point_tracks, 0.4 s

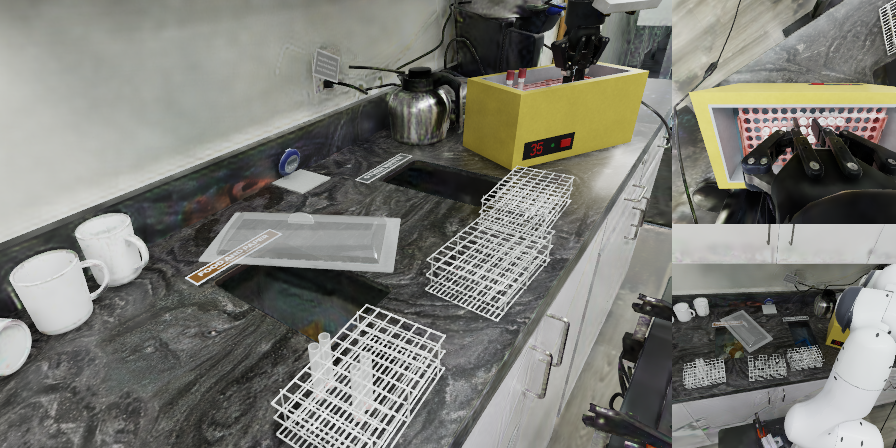R 517 -312 1005, 6 87 49, -93 23 -28, 27. Camera 414, -7 -87 -49
0: (584.0, 21.6, 0.947)
1: (581.5, 79.8, 1.012)
2: (564.6, 82.8, 0.999)

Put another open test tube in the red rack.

0: (586.5, 7.1, 0.931)
1: (583.8, 67.1, 0.996)
2: (566.7, 70.0, 0.983)
